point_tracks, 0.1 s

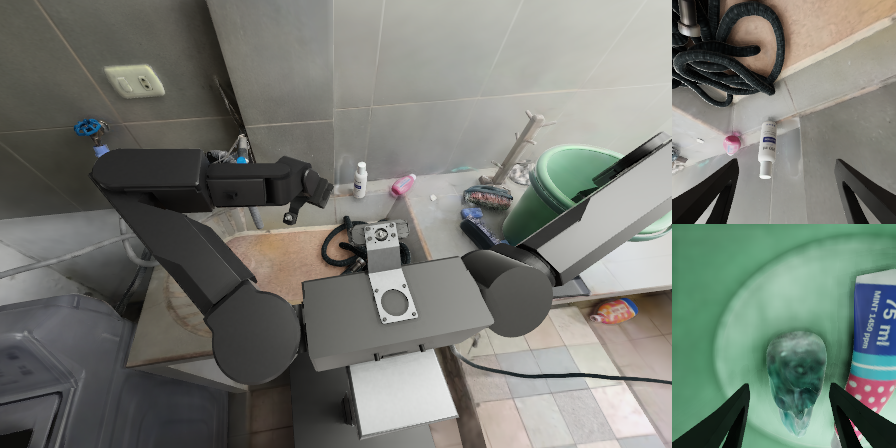R 731 42 880, 10 61 78, -98 -8 19, 61. L -61 -76 750, 18 22 96, -91 -34 25, 74. Base. Camera 781, 0 -59 -81
0: (581.4, 213.3, 0.786)
1: (572.8, 238.0, 0.872)
2: (544.8, 235.7, 0.887)
10: (301.1, 180.8, 0.635)
11: (299.5, 191.6, 0.762)
12: (329.4, 202.3, 0.738)
base: (0.000, 0.000, 0.000)

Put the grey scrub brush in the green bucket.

0: (588.7, 200.8, 0.760)
1: (579.8, 229.1, 0.842)
2: (550.3, 226.9, 0.857)
10: (301.0, 180.7, 0.635)
11: (299.5, 191.7, 0.762)
12: (329.4, 202.3, 0.738)
